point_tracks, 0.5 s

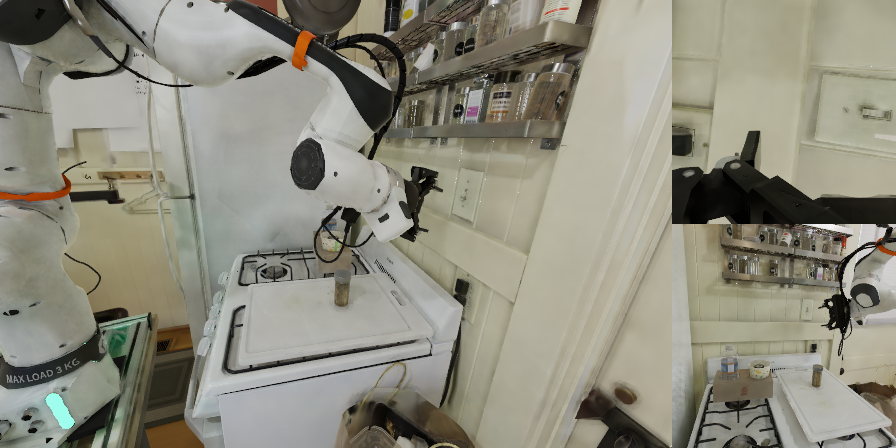R 215 -30 574, 75 15 65, 30 -95 -12, 87. Camera 470, 5 -95 -32
0: (401.0, 199.1, 0.496)
1: (424.2, 233.3, 0.581)
2: (440.6, 187.6, 0.568)

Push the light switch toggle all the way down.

done
